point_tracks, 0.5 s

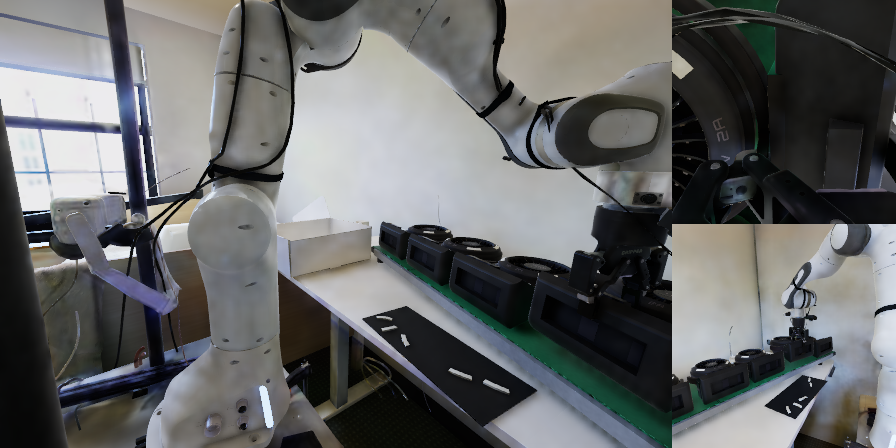R 427 137 425, 1 98 22, -98 5 -19, 78. Camera 381, 1 -98 -20
0: (625.4, 237.6, 0.398)
1: (632.3, 308.0, 0.434)
2: (582.6, 314.9, 0.416)

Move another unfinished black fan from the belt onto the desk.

0: (617.4, 143.6, 0.369)
1: (624.3, 227.3, 0.402)
2: (578.9, 231.6, 0.385)
